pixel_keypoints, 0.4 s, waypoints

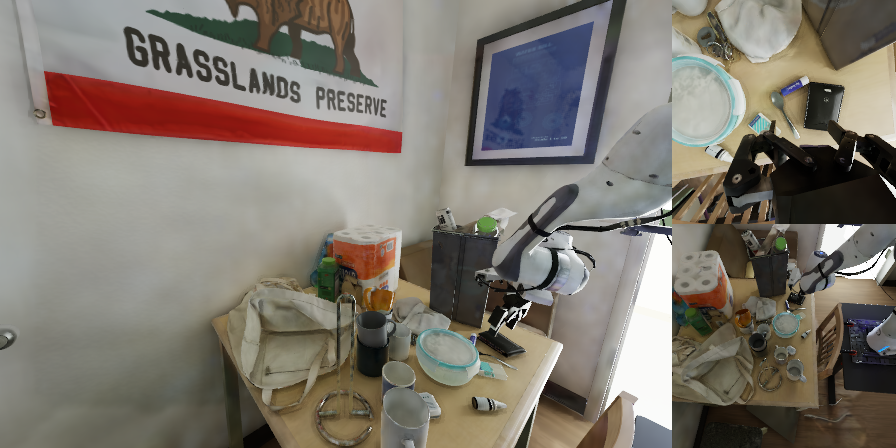R 505 330 770, -15 91 38, 89 -4 46, 88. Camera 563, 2 -98 -20

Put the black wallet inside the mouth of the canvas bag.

R691634519663682537688672514
